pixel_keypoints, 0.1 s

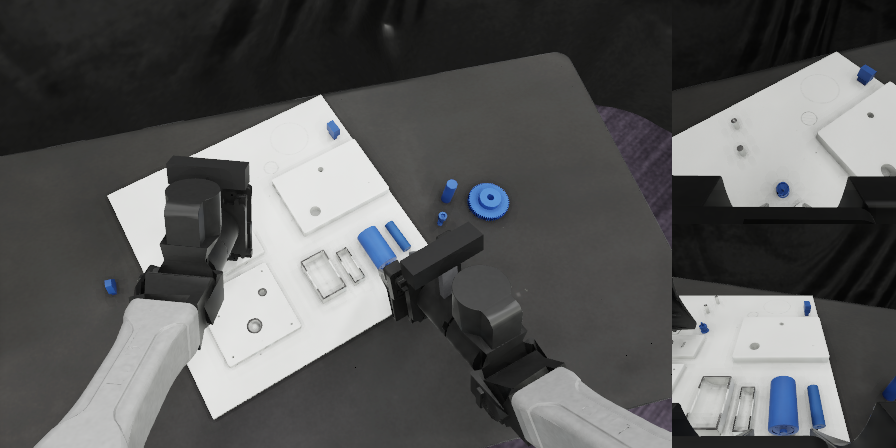R 87 61 764, -48 -56 67, 86 -46 22, 48. L -148 1 804, 7 -48 87, 100 9 -3, 29. Camera 780, 1 -42 -91

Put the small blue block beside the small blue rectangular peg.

R617656500543583501582549499 L376568498414499497384495497
